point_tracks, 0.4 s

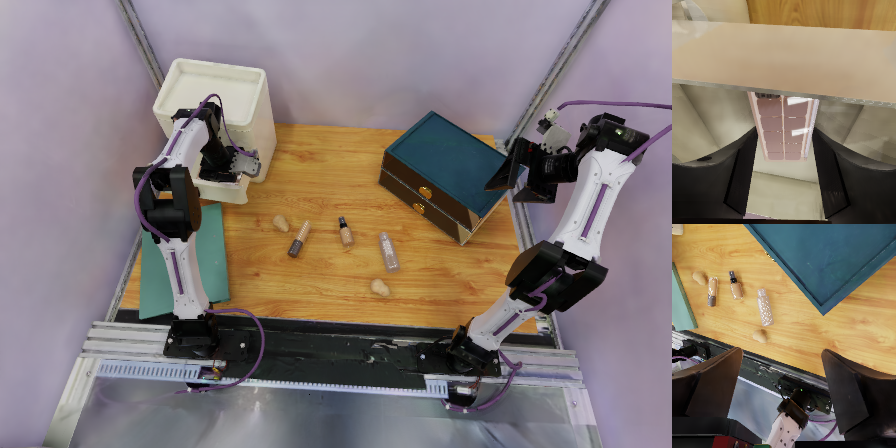R 375 -76 807, -44 -2 90, 87 24 44, 85. L -338 -147 1054, 8 37 93, -17 92 -35, 53. Camera 949, 3 -51 -86
0: (558.2, 186.0, 0.700)
1: (488.5, 183.0, 0.784)
2: (519.9, 196.5, 0.830)
10: (201.8, 150.5, 0.943)
11: (215.9, 184.5, 1.041)
12: (222.9, 162.6, 1.066)

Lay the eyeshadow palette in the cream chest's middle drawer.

0: (558.2, 186.0, 0.700)
1: (488.5, 183.0, 0.785)
2: (519.9, 196.5, 0.830)
10: (202.0, 150.8, 0.946)
11: (218.1, 178.3, 1.052)
12: (221.2, 168.8, 1.063)
